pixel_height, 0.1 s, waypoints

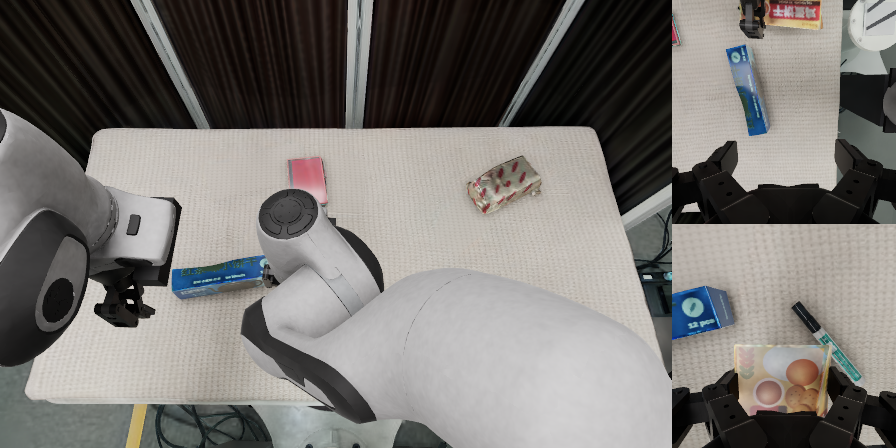R -50 774 195, 1 100 -2, 100 -1 -10, 71. L -246 567 161, 2 100 0, -3 0 -100, 85. Camera 872, 0 92 39, 100 0 0

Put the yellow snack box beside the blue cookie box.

R288304102502485501460
